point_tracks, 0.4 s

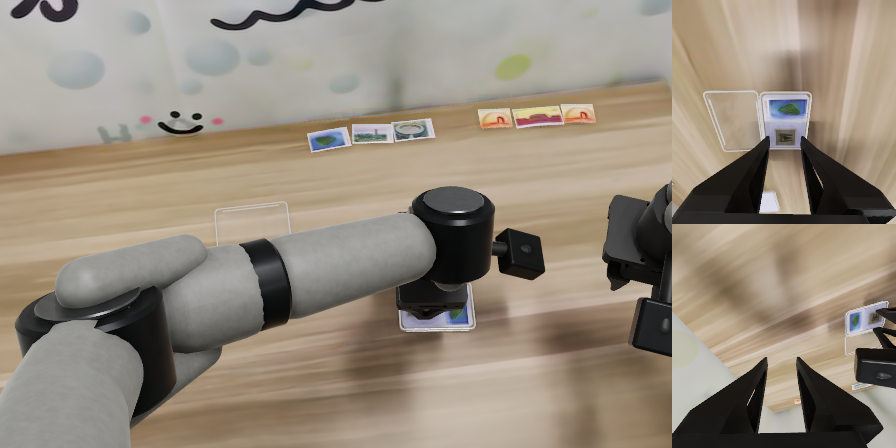R 287 57 792, 0 51 86, -96 -24 14, 35. L 94 77 889, 1 52 85, 1 85 -52, 37. Camera 830, 0 -52 -86
0: (682.0, 219.8, 0.689)
1: (666.0, 291.3, 0.788)
2: (607.6, 277.0, 0.796)
10: (433.5, 240.0, 0.787)
11: (425.5, 320.9, 0.874)
12: (422.2, 272.6, 0.904)

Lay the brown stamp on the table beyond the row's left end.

0: (682.0, 219.8, 0.689)
1: (665.9, 291.3, 0.788)
2: (607.7, 277.1, 0.796)
10: (427.8, 245.2, 0.798)
11: (420.9, 324.8, 0.885)
12: (417.5, 277.4, 0.915)
